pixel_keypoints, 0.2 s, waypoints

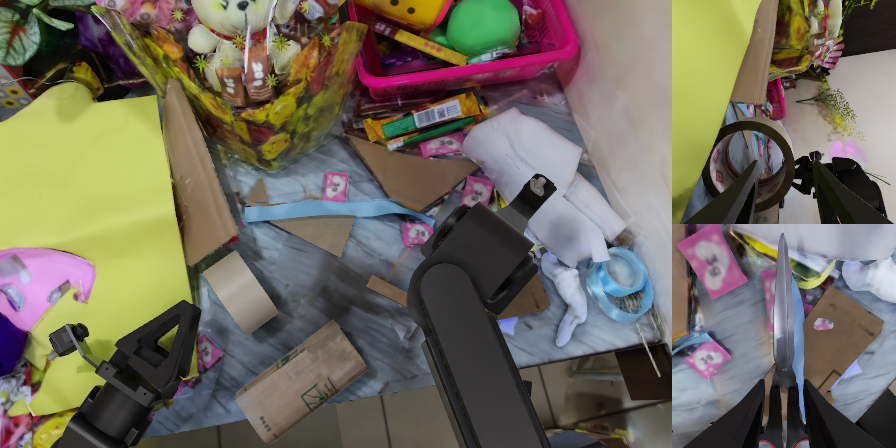R 161 52 597, 20 18 96, 72 64 -27, 30. L -165 99 558, 53 -81 25, 8 -24 -97, 42. Camera 642, -1 -34 -94

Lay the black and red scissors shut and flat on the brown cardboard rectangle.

R654586548637585534656618540 L284780500345631495357637503
